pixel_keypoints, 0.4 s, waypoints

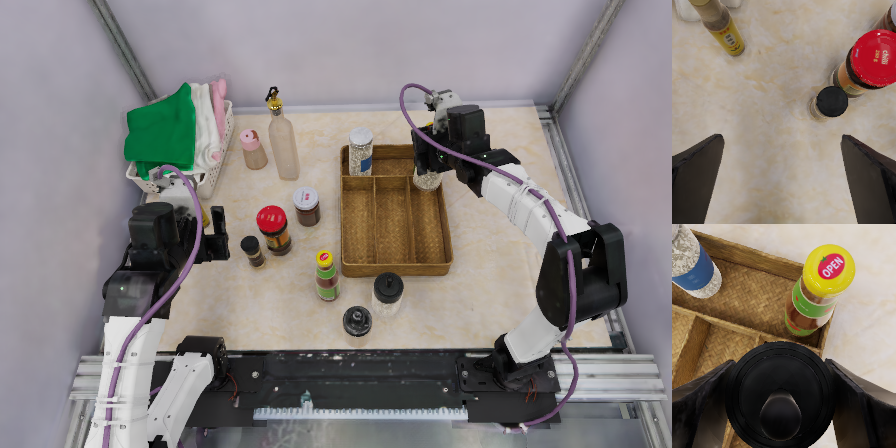R 214 -157 970, -21 -38 90, 95 -28 11, 64. L -262 23 831, 2 -42 91, 100 -1 -3, 88. Camera 952, -4 -50 -87

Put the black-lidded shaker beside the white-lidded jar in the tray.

R617422507584406509601399505 L344565500
